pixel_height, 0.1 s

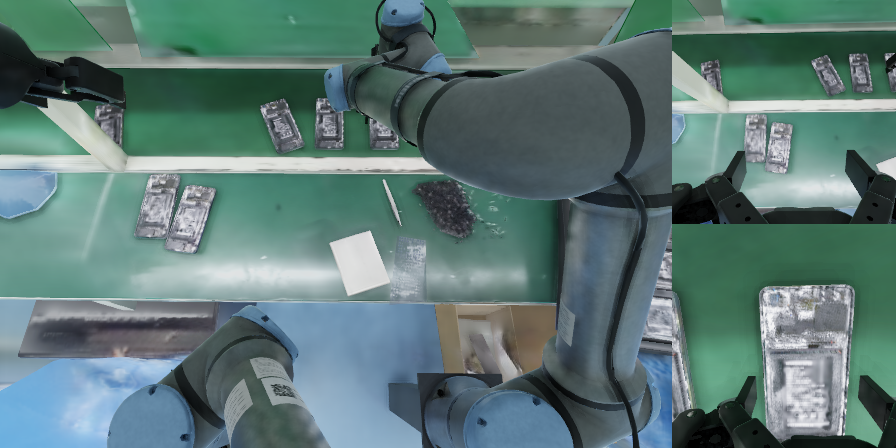R 122 749 610, 0 100 -1, 100 0 -1, 87. L -303 331 303, -1 88 47, 100 2 -1, 88. Camera 749, 0 92 39, 100 1 0

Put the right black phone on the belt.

R385114028500499500501
